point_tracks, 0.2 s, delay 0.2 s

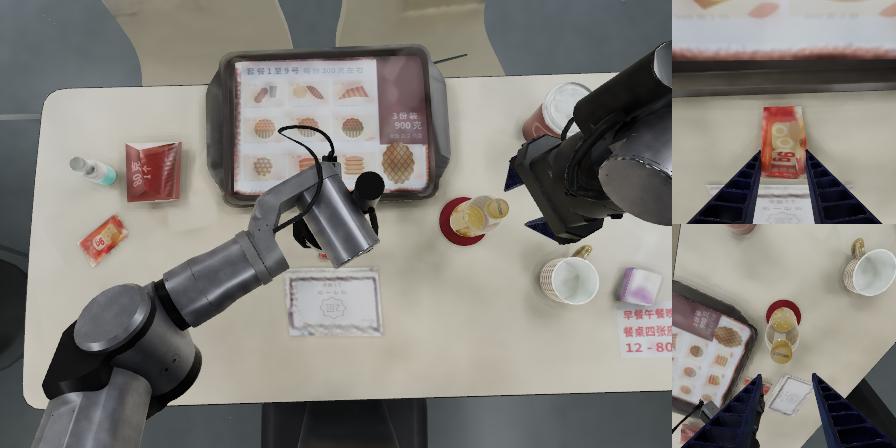R 246 -25 616, 0 9 100, 49 87 -8, 51. L -6 26 845, 0 9 100, 100 -3 0, 42. Camera 860, 0 -10 -100
0: (565.7, 190.1, 0.496)
1: (507.4, 181.7, 0.619)
2: (535.4, 228.3, 0.613)
10: (332.1, 233.3, 0.725)
11: (349.6, 237.7, 0.845)
12: (315.6, 238.6, 0.845)

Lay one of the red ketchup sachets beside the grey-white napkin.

0: (565.6, 190.1, 0.496)
1: (507.3, 181.6, 0.619)
2: (535.4, 228.2, 0.613)
10: (296.6, 262.5, 0.689)
11: (319.1, 262.7, 0.808)
12: (286.4, 263.5, 0.809)
